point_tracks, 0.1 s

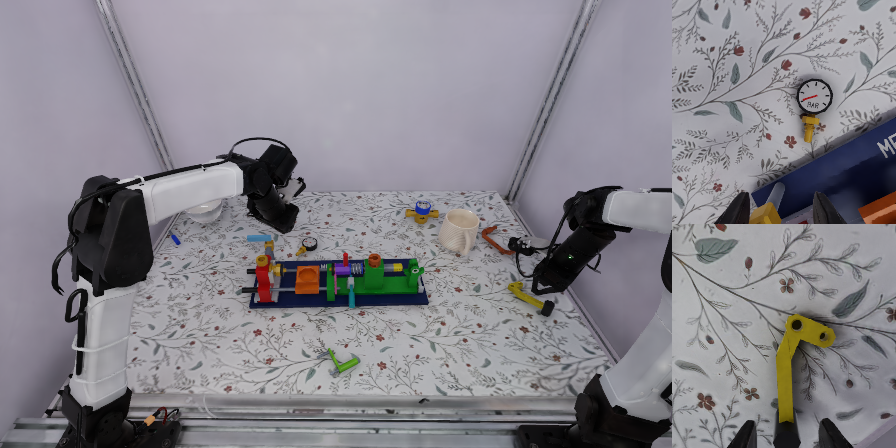R 474 142 741, -12 69 71, 76 -39 52, 36. L -134 0 818, 12 39 91, 86 42 -29, 37. Camera 660, -2 -77 -64
0: (574.8, 253.0, 0.655)
1: (535.6, 291.6, 0.726)
2: (546.0, 279.9, 0.755)
10: (268.9, 203.2, 0.708)
11: (292.5, 228.9, 0.809)
12: (274.4, 219.5, 0.826)

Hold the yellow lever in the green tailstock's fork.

0: (575.7, 254.5, 0.656)
1: (537.4, 294.4, 0.723)
2: (547.5, 282.4, 0.753)
10: (251.6, 192.4, 0.698)
11: (276.0, 213.0, 0.809)
12: (255.7, 205.8, 0.817)
